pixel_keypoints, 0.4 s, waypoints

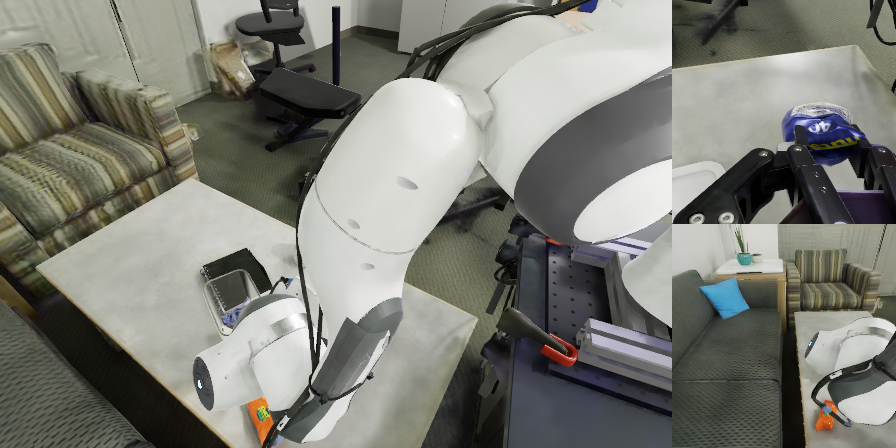R 48 215 730, 65 1 76, 66 50 -57, 33. Camera 777, 0 -75 -66

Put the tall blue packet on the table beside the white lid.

R480677502513643499530666504
